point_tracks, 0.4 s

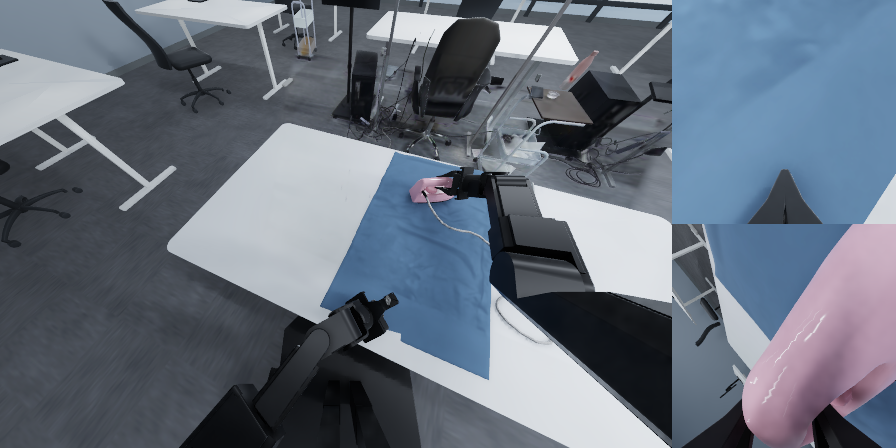R 371 -150 675, -53 -23 82, -1 96 27, 34. L 122 236 528, 63 10 77, 45 77 -46, 0. Base. Camera 590, -1 -51 -86
0: (477.4, 184.3, 0.577)
1: (440.4, 174.5, 0.668)
2: (438.1, 189.8, 0.682)
10: (356.3, 320.8, 0.435)
11: (381.4, 311.6, 0.524)
12: (377.4, 304.7, 0.533)
base: (0.000, 0.000, 0.000)

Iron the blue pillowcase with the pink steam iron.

0: (464.6, 178.9, 0.589)
1: (428.0, 175.9, 0.682)
2: (427.5, 181.5, 0.687)
10: (356.2, 320.4, 0.438)
11: (380.9, 311.7, 0.526)
12: (377.0, 304.7, 0.535)
